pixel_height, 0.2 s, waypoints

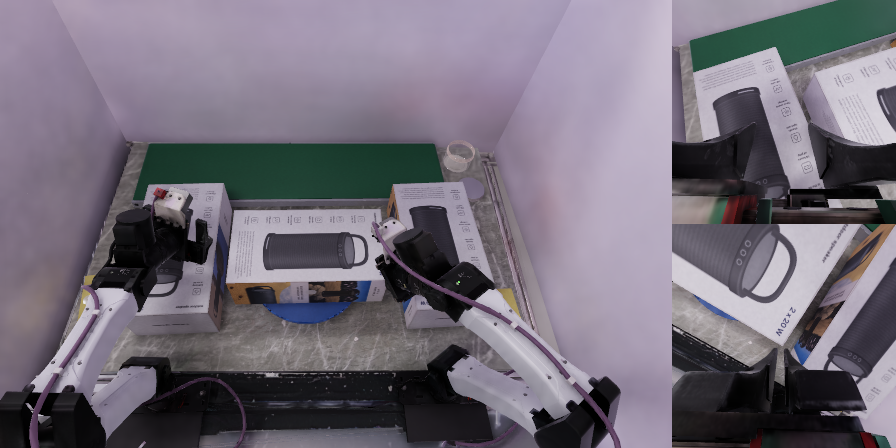R 155 798 379, -32 78 54, 83 -5 56, 13. L -291 792 485, 25 47 85, 96 1 -29, 84. Camera 956, 4 83 55, 100 -5 0

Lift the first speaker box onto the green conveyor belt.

R413276178510498509520 L195216166531485492501
